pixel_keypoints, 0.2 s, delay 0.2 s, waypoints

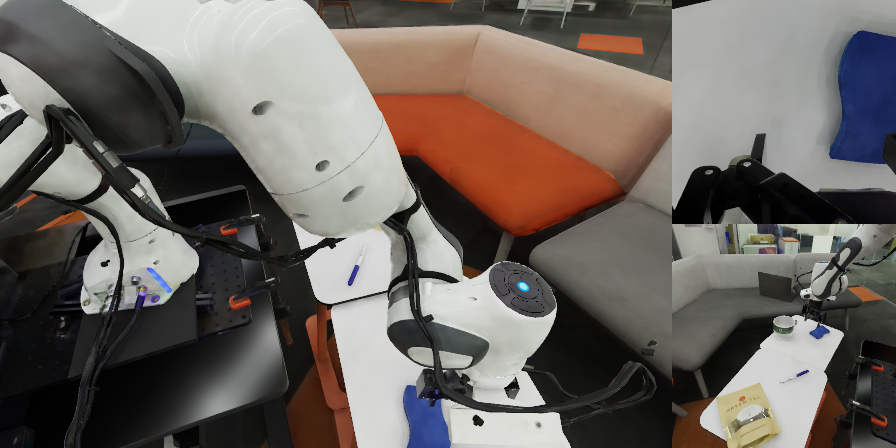R 212 312 599, 5 72 69, -100 0 7, 88. Camera 699, -5 -72 -69

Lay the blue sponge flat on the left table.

R621733489639777489575773490
